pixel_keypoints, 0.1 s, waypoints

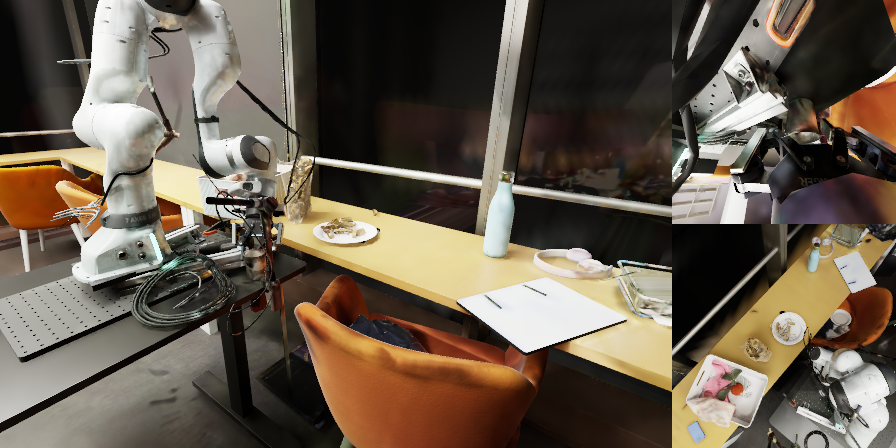R -216 94 957, -1 97 -24, 100 0 -3, 69. Camera 466, -1 -94 -34

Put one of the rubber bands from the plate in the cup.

R424484499406548497435548499
